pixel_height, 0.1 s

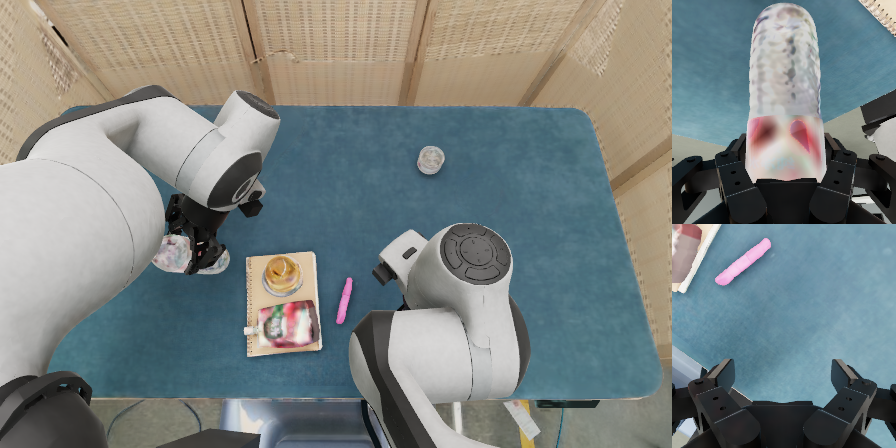R 135 700 120, 0 100 0, 77 0 63, 85. L -283 689 220, -53 73 -44, 63 0 -77, 61. Camera 851, 0 93 38, 100 0 0

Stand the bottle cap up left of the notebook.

R414310151500500500501 L180267168488501515460
